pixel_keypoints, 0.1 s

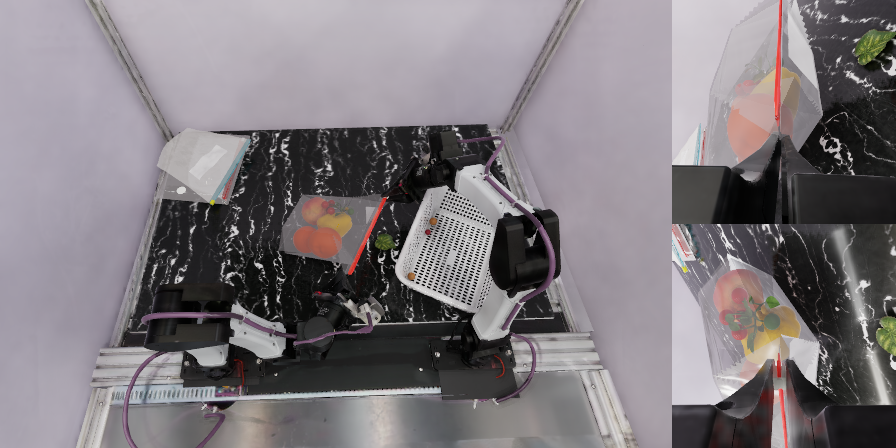R 138 -79 979, -61 8 79, 63 65 43, 7. L 15 121 872, 45 -75 48, 59 66 47, 2. Camera 954, 0 -51 -86

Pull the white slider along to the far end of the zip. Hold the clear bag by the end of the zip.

R575442521537446516541452514 L473638520495574517492569520
